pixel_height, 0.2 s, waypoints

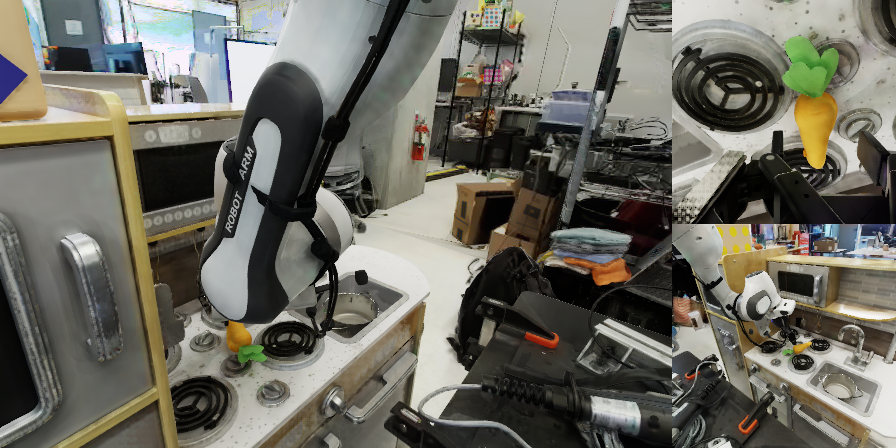R -141 384 545, -16 92 36, -93 -1 -37, 59. Camera 542, 1 36 93, 100 -4 0

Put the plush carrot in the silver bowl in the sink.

R239314158506490501499
